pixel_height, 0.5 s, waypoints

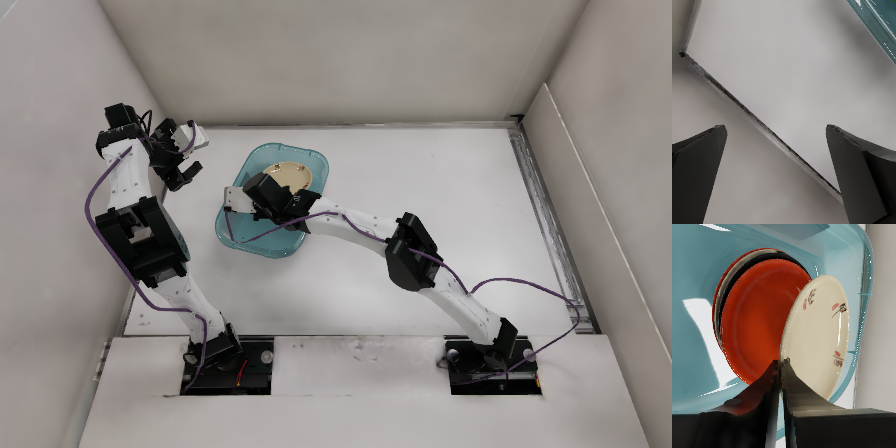R -167 794 551, -42 64 64, 8 -68 73, 4. L -408 722 607, 28 76 59, 54 39 -75, 85. Camera 906, -1 86 51, 100 1 0

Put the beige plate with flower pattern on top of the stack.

R272198116505504505496 L180165184500500500501
